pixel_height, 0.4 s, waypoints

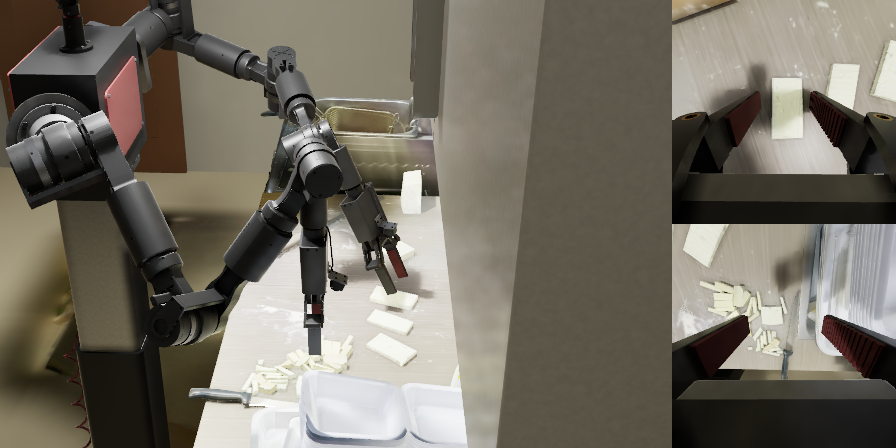R -34 968 1346, 1 100 2, -4 2 -100, 86. L 130 1064 1689, 41 90 -16, -39 1 -92, 61. Camera 1111, 0 48 88, 100 0 0

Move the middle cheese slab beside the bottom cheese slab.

R317338143500500500500 L408250056506535504501
